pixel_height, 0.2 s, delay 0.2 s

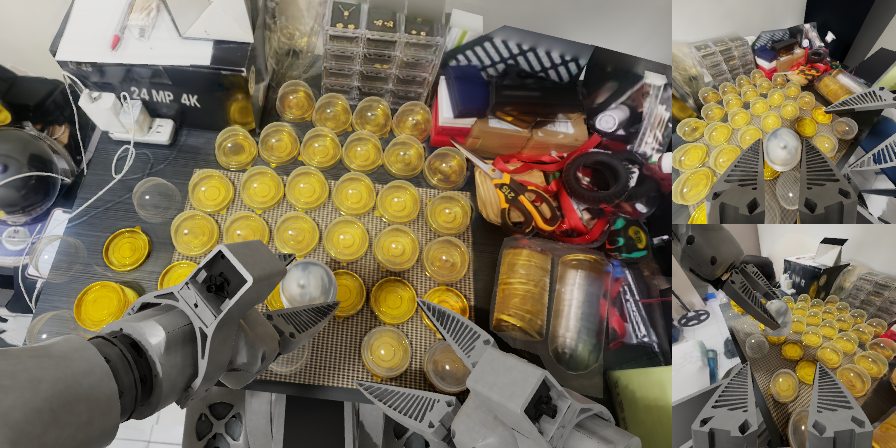R 80 515 56, -57 67 47, 64 0 77, 109. L -26 488 122, 46 77 44, 68 0 -73, 67. Camera 611, 2 93 38, 100 -2 0

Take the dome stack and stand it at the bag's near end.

R369314097510502513501 L307284124500500500496
